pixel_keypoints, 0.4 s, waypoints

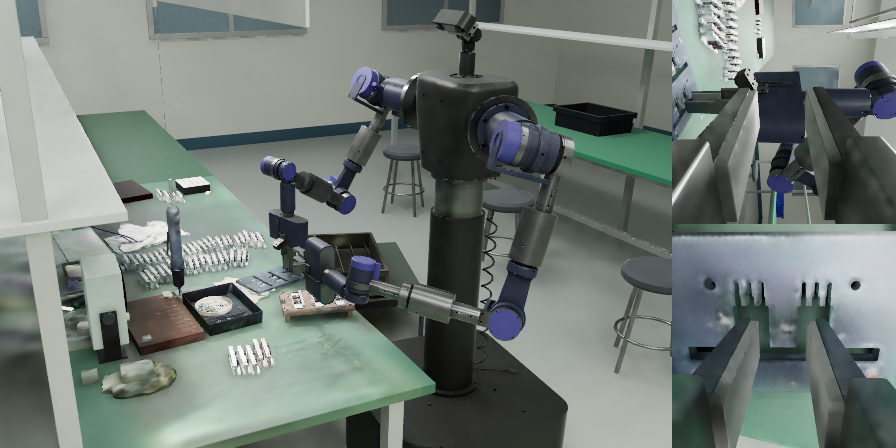R -149 133 2173, -1 94 33, -67 -25 70, 20. L -105 84 1894, -50 -29 82, -1 -94 -34, 20. Camera 903, 0 -94 -34

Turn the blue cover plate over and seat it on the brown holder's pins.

R453515501456570503450566500 L483568500462537501462553499
